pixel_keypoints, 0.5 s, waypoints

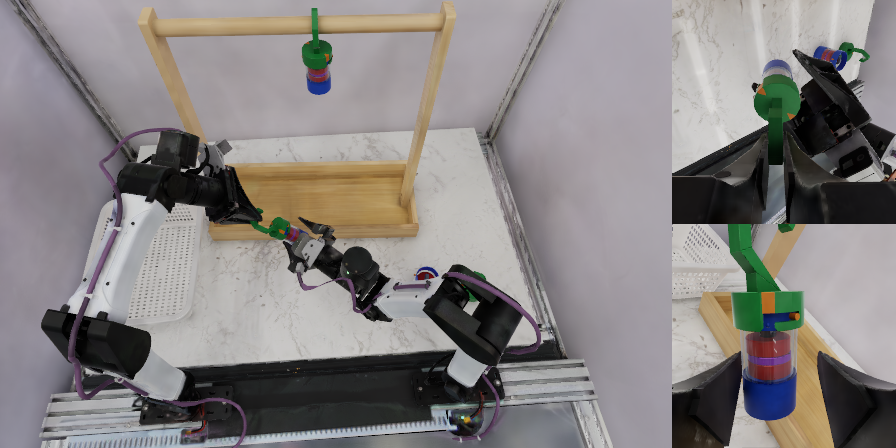R -94 19 878, -80 -55 23, 55 -83 -9, 61. L -171 -18 805, 61 9 79, 76 -34 -55, 10. Camera 965, -1 -50 -87

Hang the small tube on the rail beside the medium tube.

R499559501446540501467491503 L368477500422485503416490497
